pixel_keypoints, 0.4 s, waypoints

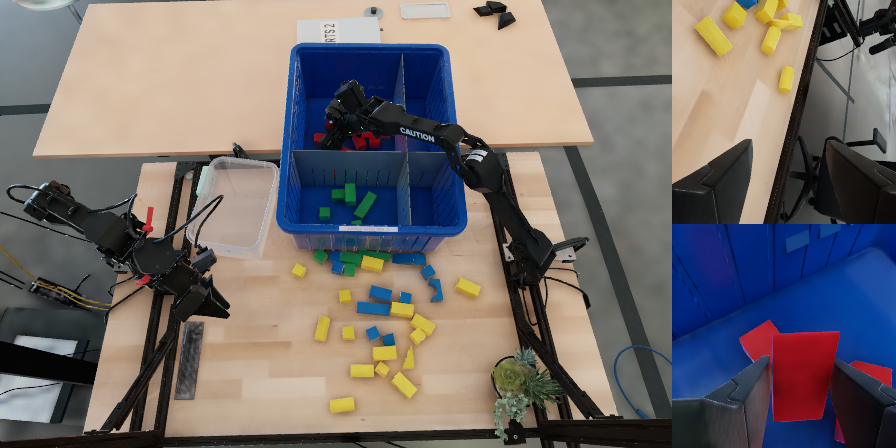R -13 -276 1170, -53 -9 84, 54 -80 26, 28. L -229 174 813, 71 62 32, 25 21 -95, 41. Camera 1026, -1 -44 -90

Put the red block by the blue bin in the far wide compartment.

R517354508488372506500348508 L339576500388638496389617503
